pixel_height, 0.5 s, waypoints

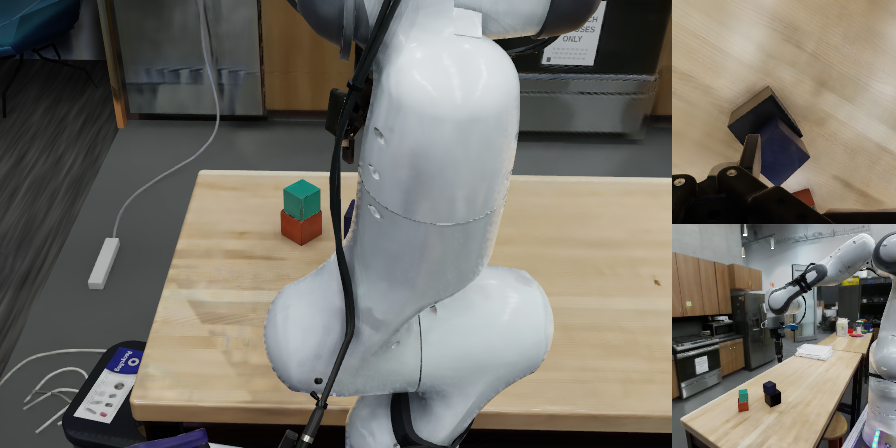R 57 593 986, -4 99 -14, -87 -10 -48, 88. Camera 844, 0 58 81, 100 0 0

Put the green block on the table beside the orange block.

R302169137516468497500
